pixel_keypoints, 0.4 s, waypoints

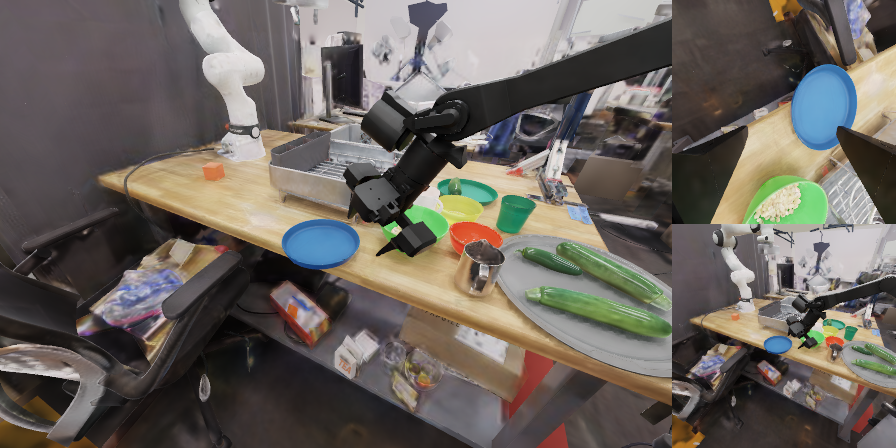R 56 15 484, -42 64 64, -54 -75 39, 86. Camera 390, 1 -84 -54

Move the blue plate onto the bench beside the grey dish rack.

R568442502547545504515484500
